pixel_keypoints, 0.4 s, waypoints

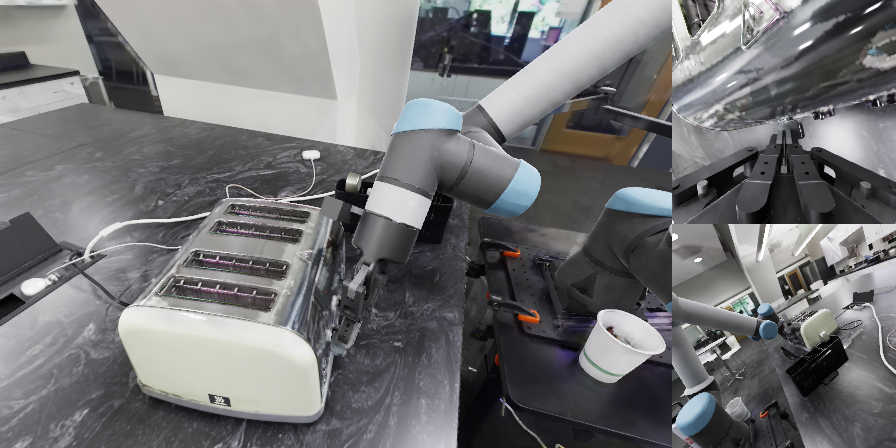R 16 140 426, -35 93 7, 36 6 93, 1. Camera 462, 3 -82 -57

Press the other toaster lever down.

R553515483513653440527637529
